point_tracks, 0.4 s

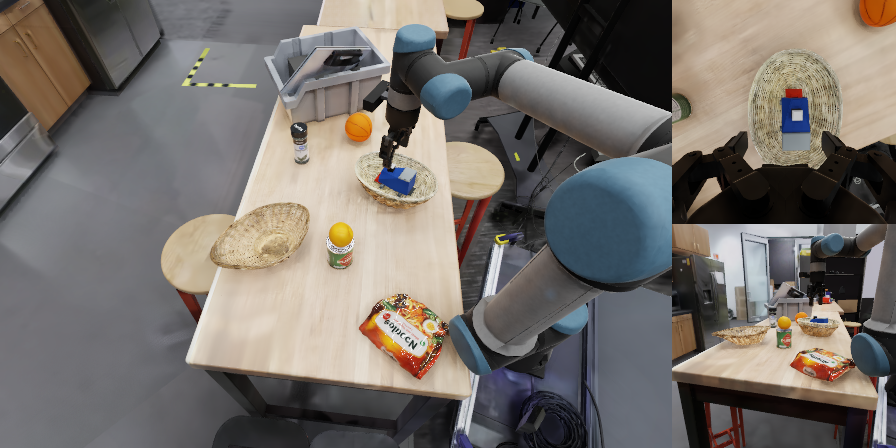R 149 -174 914, 0 60 80, 54 -68 50, 85. Camera 788, 0 -60 -80
0: (402.2, 114.2, 0.818)
1: (385.6, 166.9, 0.888)
2: (404.8, 142.6, 0.941)

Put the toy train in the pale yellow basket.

0: (394.9, 112.0, 0.800)
1: (378.5, 166.0, 0.870)
2: (398.5, 141.3, 0.922)
